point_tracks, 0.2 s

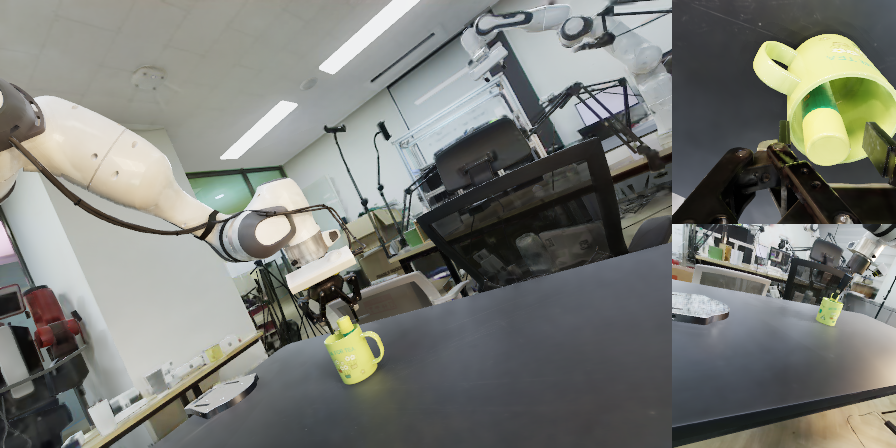R 17 221 727, 42 89 19, -89 44 -9, 57. Camera 281, -44 -90 5
0: (320.7, 277.2, 0.704)
1: (359.2, 315.5, 0.730)
2: (328.1, 331.7, 0.723)

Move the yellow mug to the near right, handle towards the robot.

0: (317.1, 270.3, 0.705)
1: (355.8, 308.8, 0.731)
2: (324.4, 325.1, 0.724)
